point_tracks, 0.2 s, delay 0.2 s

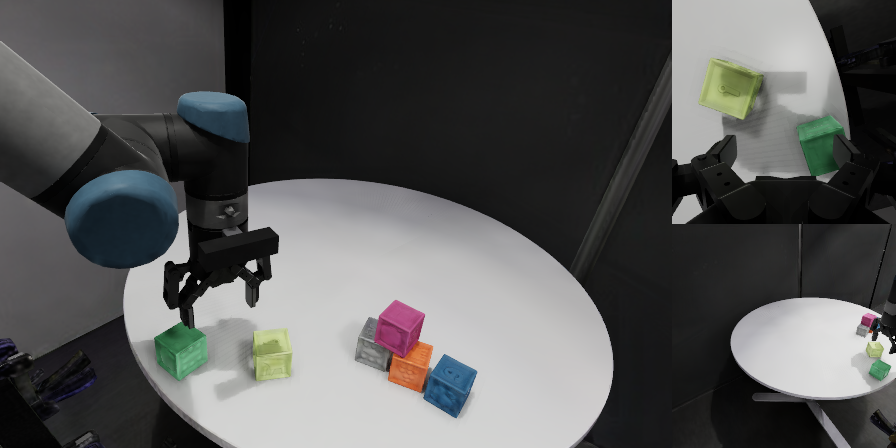R -166 126 597, -10 88 47, -81 20 -56, 85. Camera 515, 10 -88 -47
0: (219.0, 239.7, 0.541)
1: (254.5, 299.9, 0.626)
2: (184.8, 322.9, 0.568)

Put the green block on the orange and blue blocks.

0: (170.1, 234.9, 0.535)
1: (207.5, 290.6, 0.630)
2: (143.8, 326.1, 0.553)
